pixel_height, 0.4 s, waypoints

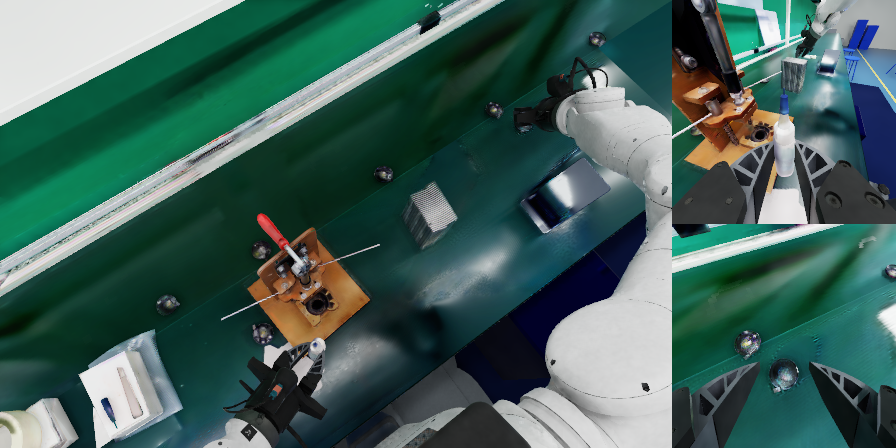R 450 928 595, -8 82 57, 99 0 14, 60. L -37 851 64, 48 52 71, 84 -3 -55, 25. Camera 975, 0 94 33, 100 0 0

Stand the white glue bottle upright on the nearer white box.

R531116047500500500501 L189361115494454504489
